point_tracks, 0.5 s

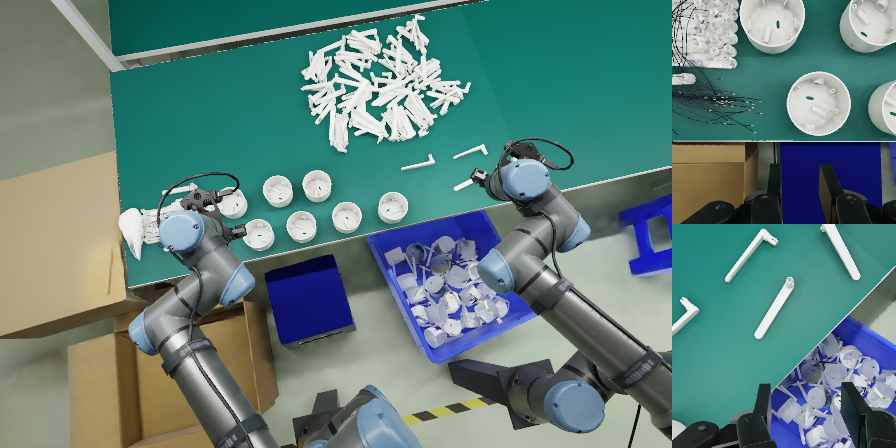R 406 -95 1021, 18 -4 98, 86 49 -14, 44. L -276 34 990, -1 7 100, 97 -23 3, 25. Camera 1231, 0 -27 -96
0: (502.2, 185.2, 0.903)
1: (480.3, 181.8, 1.026)
2: (502.8, 193.5, 1.017)
10: (212.8, 235.6, 0.870)
11: (235.7, 235.2, 0.990)
12: (218.3, 239.4, 0.989)

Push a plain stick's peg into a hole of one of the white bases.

0: (442.8, 153.6, 1.029)
1: (435.8, 156.9, 1.152)
2: (448.5, 174.2, 1.137)
10: (196.6, 192.5, 1.000)
11: (221.0, 203.0, 1.117)
12: (205.9, 207.0, 1.117)
